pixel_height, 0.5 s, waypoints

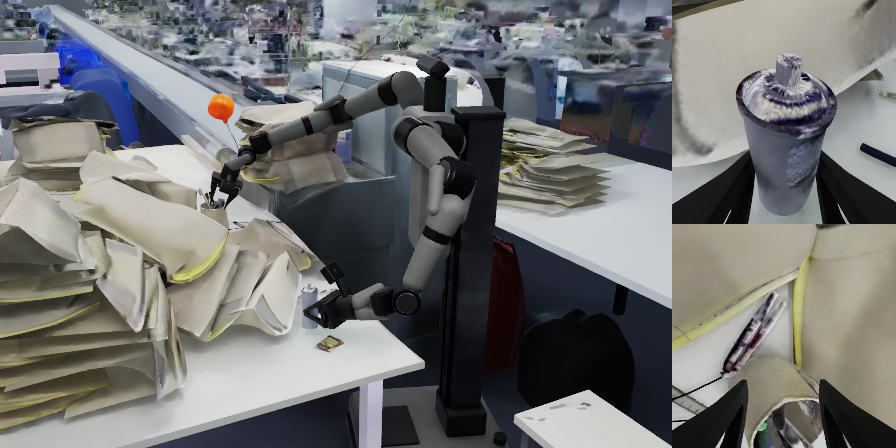R -388 693 2100, -39 92 -3, -91 -39 -12, 45. L -56 747 1446, -78 32 53, 56 0 83, 38. Camera 812, 0 34 94, 100 0 0

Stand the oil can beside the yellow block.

R218204114501499500500 L312313058500501501493
